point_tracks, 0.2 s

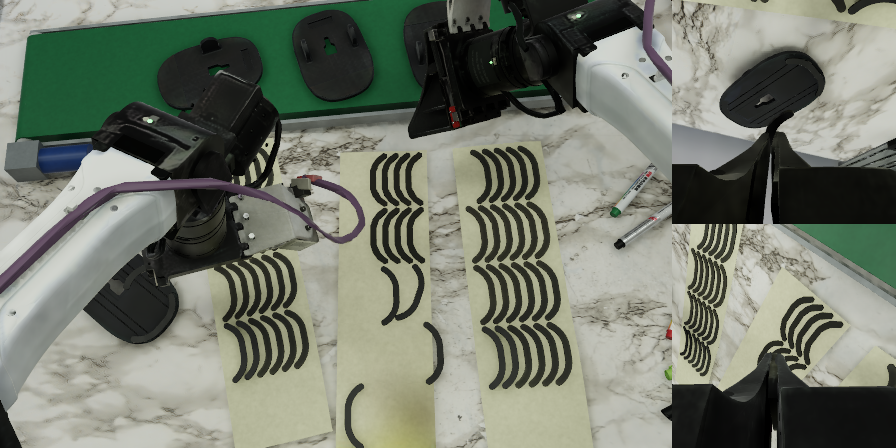R 88 -108 845, -65 8 75, 72 -24 65, 0. L -171 37 807, -11 30 95, 27 92 -26, 5. Camera 852, -9 -38 -92
0: (513.7, 97.7, 0.754)
1: (413.6, 122.1, 0.838)
2: (426.1, 119.2, 0.851)
10: (151.7, 225.0, 0.694)
11: (167.6, 272.7, 0.804)
12: (162.2, 249.6, 0.811)

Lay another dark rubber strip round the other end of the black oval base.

0: (513.0, 100.9, 0.761)
1: (414.4, 126.5, 0.846)
2: (426.9, 123.7, 0.859)
10: (109.8, 216.3, 0.702)
11: (129.4, 254.9, 0.816)
12: (119.9, 238.1, 0.818)
